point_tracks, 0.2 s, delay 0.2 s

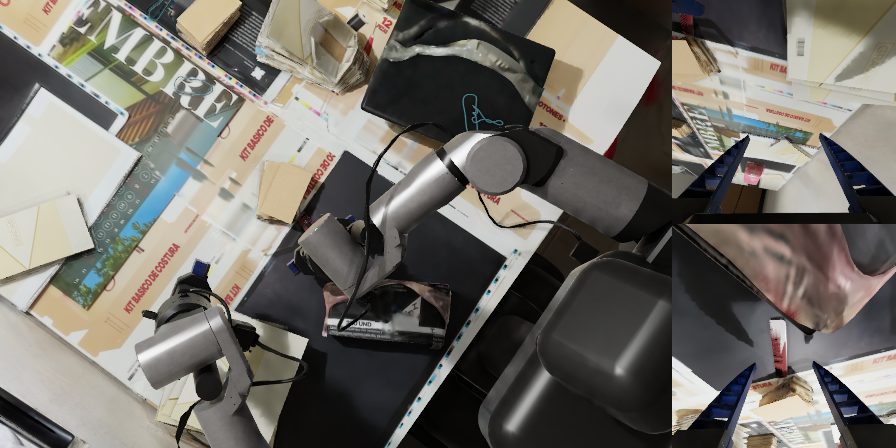R -33 33 1313, -13 -3 99, -78 62 -8, 82. L -256 128 1171, -24 -10 97, -34 94 1, 102. Camera 1352, 1 -10 -100
0: (325.5, 245.8, 1.194)
1: (339.7, 224.8, 1.317)
2: (296.8, 258.5, 1.309)
10: (185.0, 316.9, 1.055)
11: (170.3, 335.1, 1.171)
12: (195.1, 266.4, 1.170)

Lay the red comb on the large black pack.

0: (325.3, 245.9, 1.203)
1: (339.4, 225.1, 1.326)
2: (297.0, 258.3, 1.318)
10: (186.3, 317.7, 1.054)
11: (170.2, 336.7, 1.169)
12: (198.4, 268.8, 1.171)
